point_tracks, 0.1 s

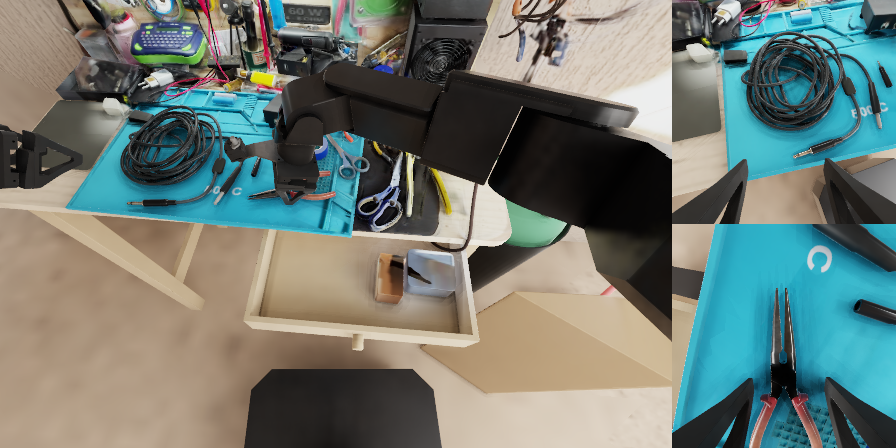R -89 -68 550, -26 53 81, -20 -85 49, 57. L -398 -99 424, 20 -19 96, 95 26 -14, 59. Base. Camera 464, 0 -50 -87
0: (298.4, 137.8, 0.453)
1: (290.4, 204.3, 0.531)
2: (285.5, 171.4, 0.569)
10: (-72.8, 149.4, 0.308)
11: (78.4, 160.4, 0.418)
12: (32.6, 147.6, 0.430)
base: (0.000, 0.000, 0.000)

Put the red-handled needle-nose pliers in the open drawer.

0: (298.4, 137.8, 0.453)
1: (290.3, 203.9, 0.532)
2: (285.5, 171.7, 0.569)
10: (-72.9, 149.5, 0.308)
11: (78.5, 160.5, 0.418)
12: (32.5, 147.5, 0.429)
